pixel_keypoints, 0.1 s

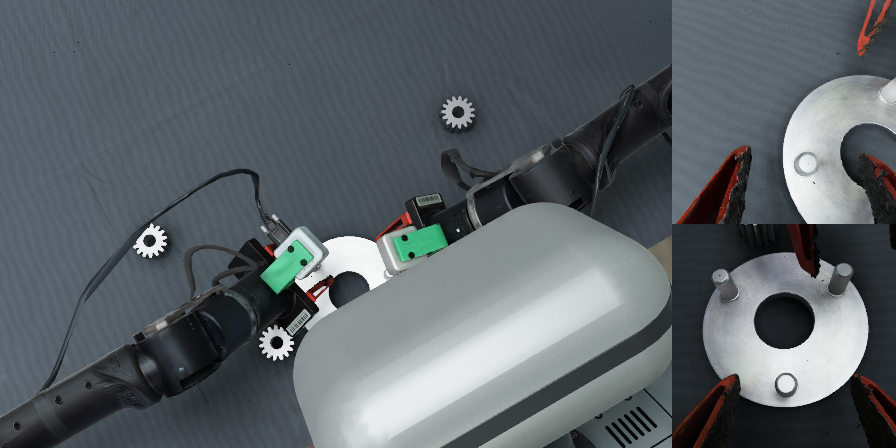R 74 46 983, -63 37 69, -35 -92 17, 60. L -34 47 982, 50 -35 79, 69 72 -12, 59. Camera 1031, 0 -16 -99

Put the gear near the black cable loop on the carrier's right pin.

R643487494581592496554493495 L403622492486595494438519494
